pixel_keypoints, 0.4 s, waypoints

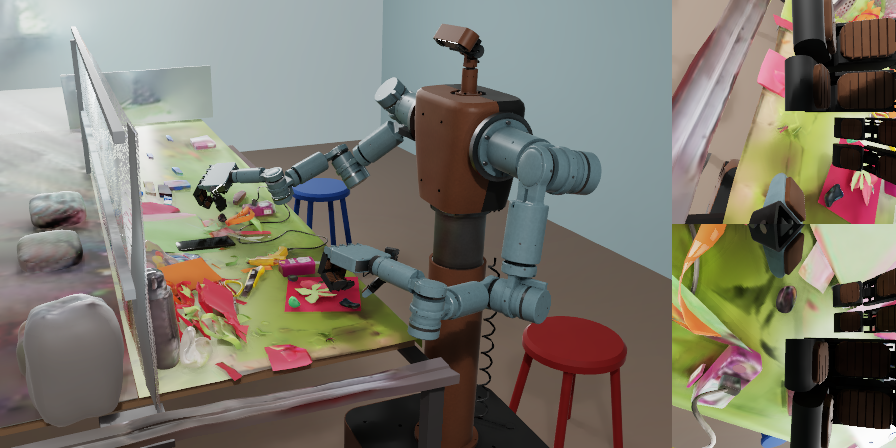R -402 -61 2431, 23 77 60, 68 31 -66, 49, tips -73 -71 110, -82 -129 117, -61 -143 115, -14 -82 62, 5 -92 54. L 37 149 1636, -8 93 35, -87 -23 44, 47, tips -74 76 107, -78 130 114, -56 143 112, -12 82 60, 8 92 53. Camera 842, 0 -94 -34

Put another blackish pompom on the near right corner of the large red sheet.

R371432503376470505390480502t500500500i500500500m500500500 L521525500503591501530605499t500500500i500500500m500500500r500500501l500500500
